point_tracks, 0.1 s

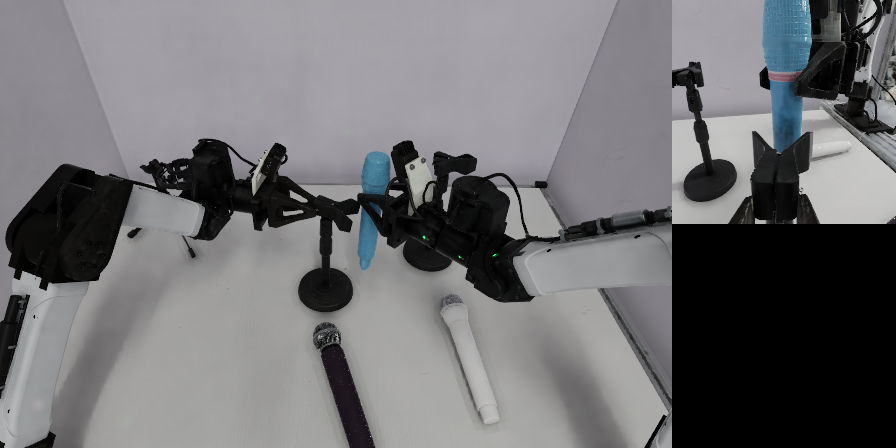R 59 -48 701, -70 -44 57, -72 44 -54, 38. L -43 -30 756, 97 15 -17, -23 62 -75, 27. Camera 680, 1 -76 -65
0: (433.5, 227.3, 0.633)
1: (384.2, 187.5, 0.717)
2: (360.3, 202.0, 0.686)
10: (246.8, 196.9, 0.776)
11: (307.4, 214.8, 0.738)
12: (314.8, 198.9, 0.773)

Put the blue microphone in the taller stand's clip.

0: (421.6, 225.3, 0.640)
1: (366.9, 191.2, 0.715)
2: (358.5, 196.1, 0.704)
10: (246.8, 196.8, 0.776)
11: (309.5, 209.9, 0.748)
12: (312.7, 203.2, 0.763)
